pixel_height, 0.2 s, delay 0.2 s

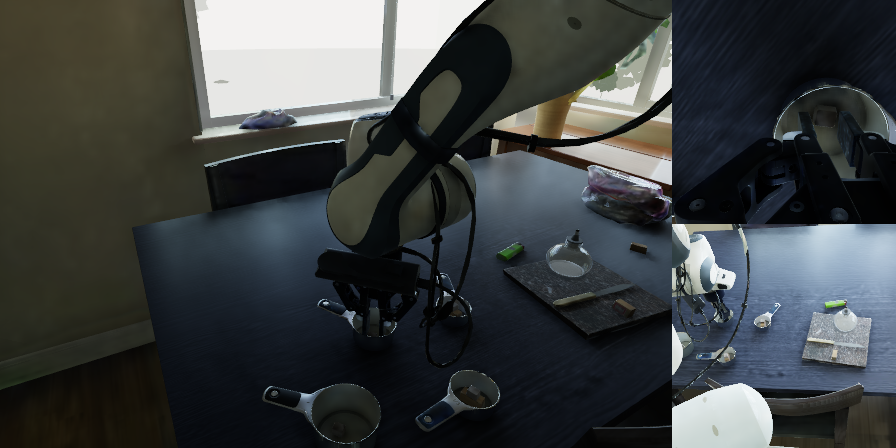R 62 459 534, 1 100 0, -94 1 35, 23. Camera 483, 0 45 89, 100 0 0

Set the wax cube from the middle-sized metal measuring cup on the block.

R372331017500500501477
